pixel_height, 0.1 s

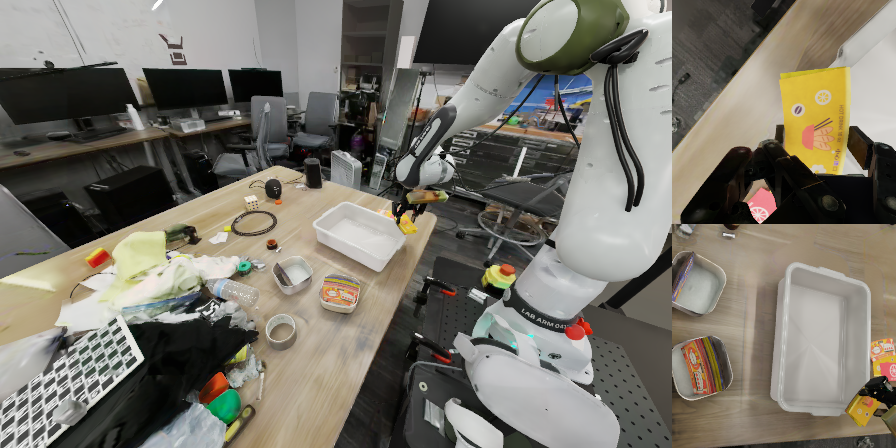R 312 533 763, 0 100 0, -99 0 -15, 58. Camera 657, 2 59 81, 100 -3 0

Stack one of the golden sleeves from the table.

R405222124500500500491
